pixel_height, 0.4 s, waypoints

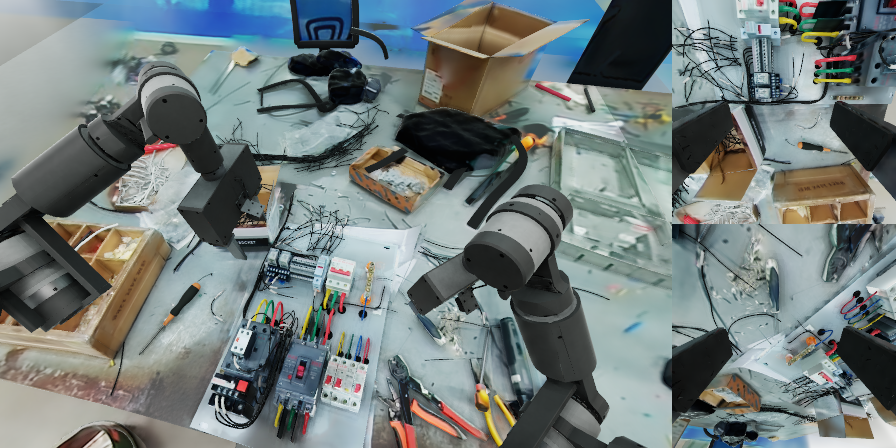R 182 552 257, -9 98 15, -86 0 -51, 86. L -171 508 364, 14 99 -4, -26 0 -97, 86. Base. Head 0 52. Camera 718, 0 79 61, 100 0 0

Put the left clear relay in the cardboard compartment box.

R435295166500500500500 L249234210500501499500 B518495503 E500499
